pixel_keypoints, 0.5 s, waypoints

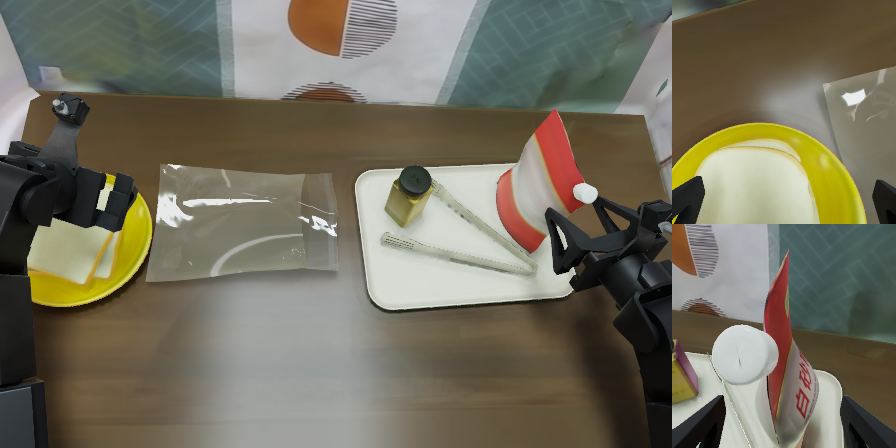R 302 -16 713, -33 -74 59, 94 -22 24, 68. L -308 -52 723, 10 -13 99, 95 30 -5, 99. Camera 760, 8 -42 -90

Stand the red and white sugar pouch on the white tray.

R820622458723517469788491467 L203450500306461500215417500
